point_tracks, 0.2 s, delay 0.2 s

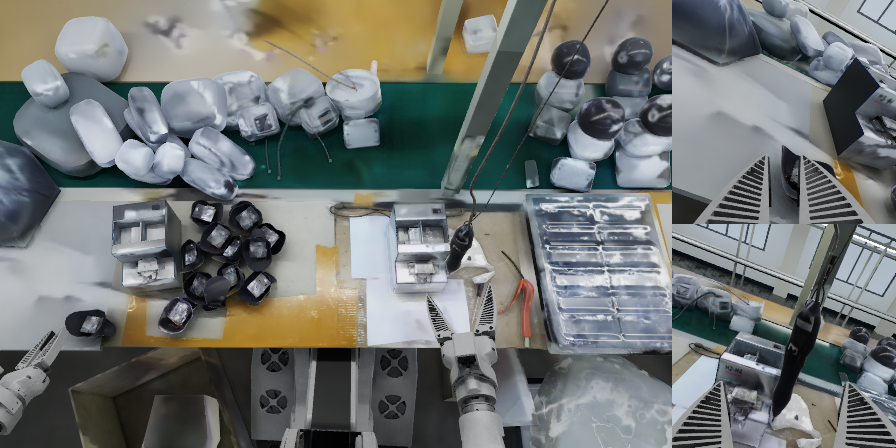R 263 151 1056, 4 -72 70, 94 -20 -26, 119. L -662 264 1170, 9 -55 83, 90 -30 -30, 30. Camera 1263, 0 -40 -92
0: (467.2, 344.4, 0.973)
1: (426.8, 300.0, 1.074)
2: (492.4, 289.1, 1.038)
10: (25.2, 376.3, 1.070)
11: (64.1, 333.0, 1.163)
12: (48.6, 338.0, 1.178)

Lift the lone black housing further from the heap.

10: (31.0, 366.4, 1.094)
11: (70.3, 325.8, 1.187)
12: (55.0, 330.0, 1.202)
